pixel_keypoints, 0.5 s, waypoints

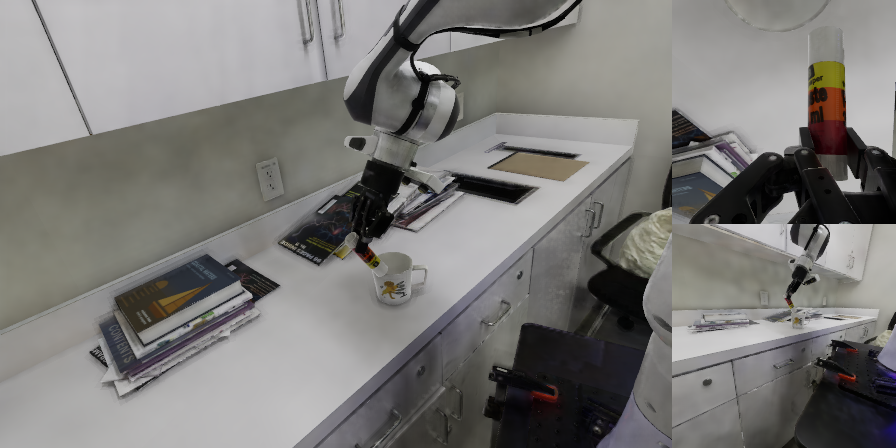R 44 41 744, -31 92 22, 35 33 -87, 29. Camera 558, -13 -88 -45

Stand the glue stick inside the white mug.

R565424557535498523540503559
